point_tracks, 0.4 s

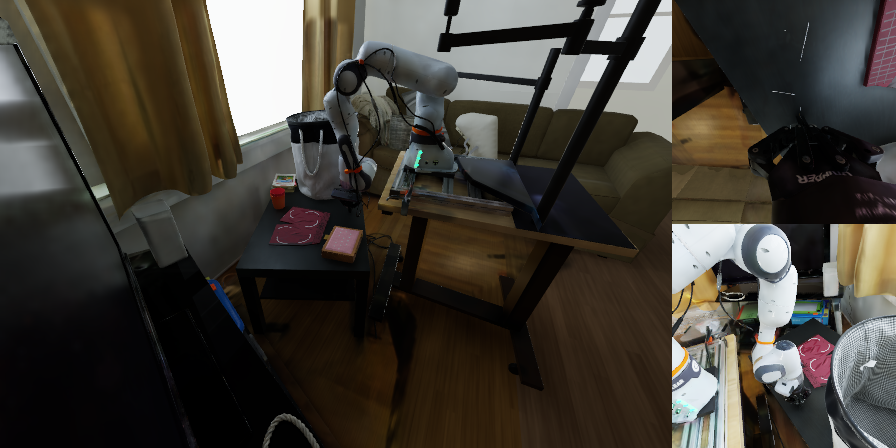R 78 -76 1435, 7 73 68, -91 -22 34, 3. Camera 744, 0 -83 -55
0: (349.3, 192.6, 1.353)
1: (352.2, 210.7, 1.431)
2: (348.2, 209.8, 1.439)

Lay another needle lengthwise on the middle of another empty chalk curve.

0: (347.7, 187.1, 1.331)
1: (350.3, 205.8, 1.409)
2: (346.8, 205.2, 1.415)
